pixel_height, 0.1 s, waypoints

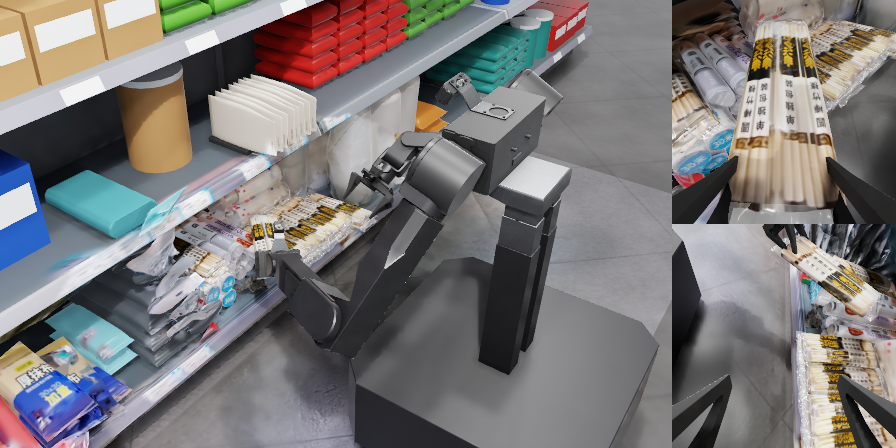R 65 1100 1699, -63 58 -52, -76 -33 55, 92. L -162 1141 1489, -26 56 79, 97 12 23, 68. Base. Camera 1325, 0 56 83, 100 0 0

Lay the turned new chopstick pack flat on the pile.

R358205225500501500501 L293255194500555515459 B500500500
